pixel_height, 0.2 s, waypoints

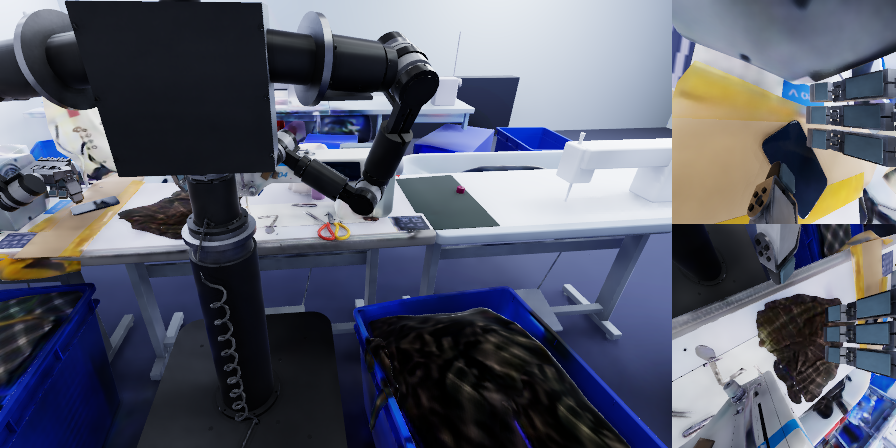R -417 457 1004, 8 99 8, 46 4 -89, 78, tips -110 -53 139, -133 -141 138, -108 -162 138, -83 -179 130. L -940 566 1189, 0 100 3, -77 -2 64, 41, tips -110 62 134, -108 112 132, -83 130 130, -62 151 124. Camera 621, 0 49 87, 100 0 0

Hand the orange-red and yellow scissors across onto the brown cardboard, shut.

R197193161500500500499t500500500m499499500 L073193075500500500506i496506502m496506503r496506503
